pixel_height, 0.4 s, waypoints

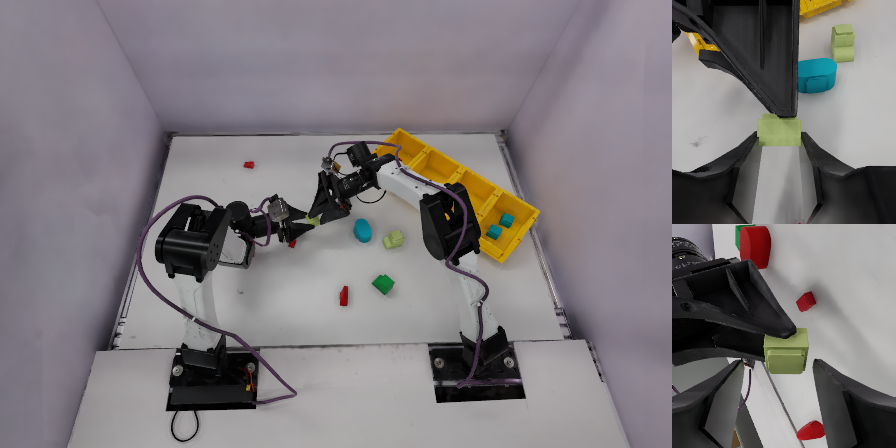R -40 841 531, -86 48 -19, 44 87 23, 54. L -64 852 522, 95 2 30, 30 11 -95, 31. Camera 931, 1 86 51, 100 -1 0

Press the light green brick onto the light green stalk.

R314217080502502498500 L308220080500500500469
